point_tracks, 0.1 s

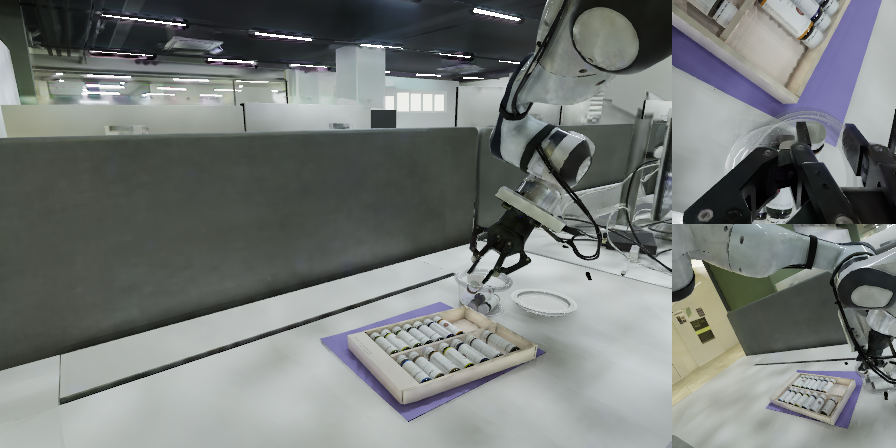R 311 110 847, -57 82 9, -72 -55 42, 26. Camera 404, -2 -97 -23
0: (513.1, 229.6, 0.836)
1: (488.6, 281.1, 0.838)
2: (470.0, 268.3, 0.857)

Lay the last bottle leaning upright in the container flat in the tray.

0: (510.9, 235.6, 0.843)
1: (487.4, 287.1, 0.845)
2: (468.7, 274.3, 0.865)
